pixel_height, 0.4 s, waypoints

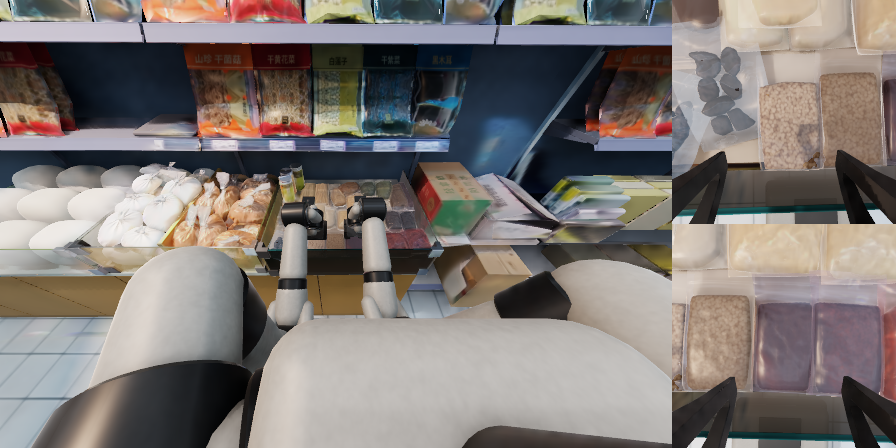R 86 523 463, -2 88 47, 100 0 4, 70. L -89 522 460, 1 86 51, 100 -1 0, 74. Base. Camera 643, 0 72 70, 100 0 0

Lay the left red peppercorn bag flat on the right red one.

R359233121500500500501 L311233122500500500501 B519495502
